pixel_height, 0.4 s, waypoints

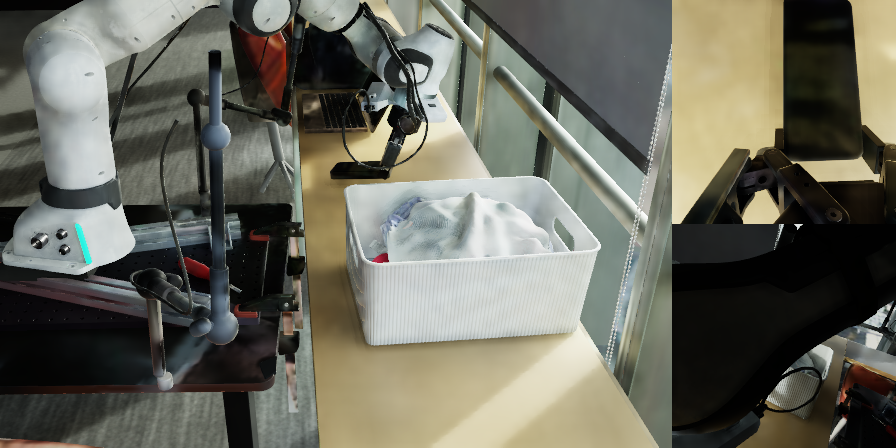R 114 699 1592, -30 95 9, 20 -2 98, 64. Camera 742, 0 47 88, 100 0 0

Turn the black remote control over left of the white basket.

R407150123490494440460
